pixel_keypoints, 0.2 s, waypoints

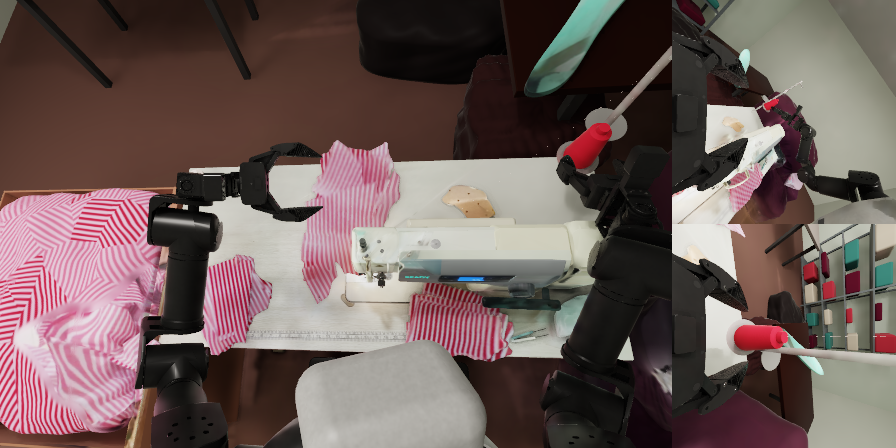R 566 -150 874, 21 -64 74, 98 12 -17, 92. L -19 -82 764, 100 -2 5, 1 99 15, 92. Camera 1072, -13 -34 -93

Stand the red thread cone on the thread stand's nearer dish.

R773461463731406462783413464 L429439499491478499490396500
